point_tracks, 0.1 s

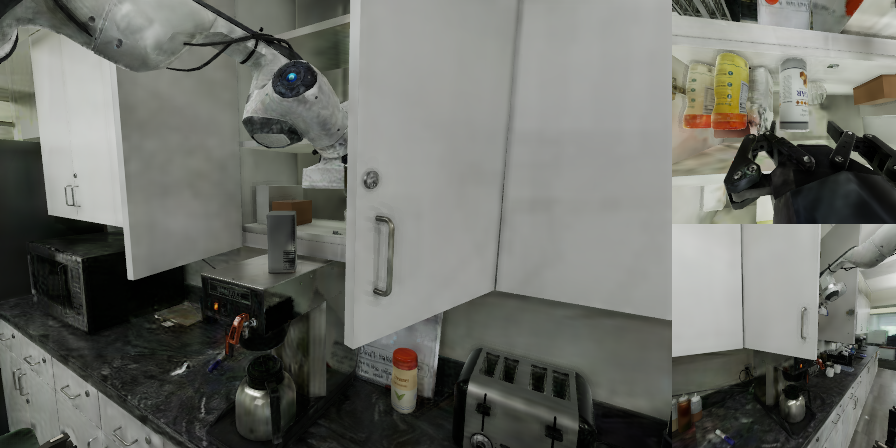R 65 -114 802, 38 32 87, -90 -7 43, 89. Camera 688, 1 -99 -14
0: (345.2, 152.1, 0.698)
1: (384.6, 177.4, 0.779)
2: (342.6, 176.9, 0.825)

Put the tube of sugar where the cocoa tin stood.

0: (346.0, 151.2, 0.705)
1: (386.1, 175.9, 0.784)
2: (344.7, 175.5, 0.832)
